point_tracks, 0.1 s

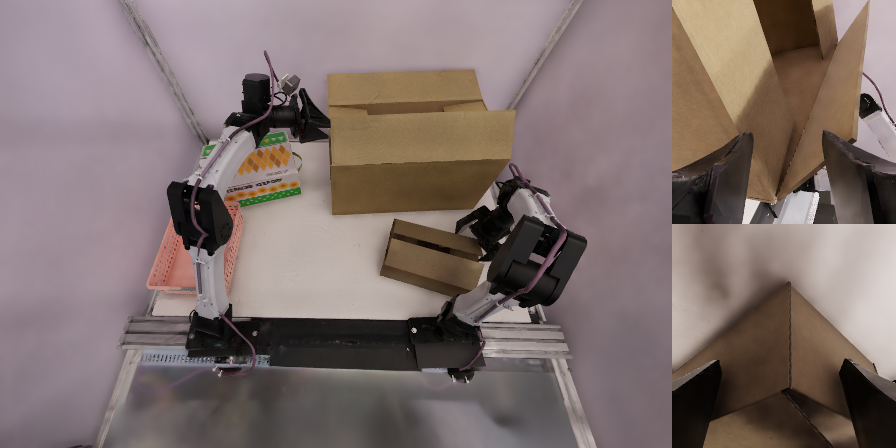R 399 69 844, 1 47 88, 50 76 -41, 87. L -29 -269 772, 90 -19 40, 35 -24 -90, 51. Camera 838, -1 -50 -87
0: (487.2, 228.9, 0.738)
1: (456.6, 233.3, 0.865)
2: (481.3, 261.4, 0.822)
10: (283.3, 128.7, 0.724)
11: (329.9, 118.8, 0.740)
12: (321.7, 133.2, 0.805)

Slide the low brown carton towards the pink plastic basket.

0: (474.6, 229.8, 0.735)
1: (443.9, 232.4, 0.862)
2: (466.3, 261.7, 0.823)
10: (283.3, 128.7, 0.724)
11: (329.9, 118.9, 0.741)
12: (321.7, 133.1, 0.804)
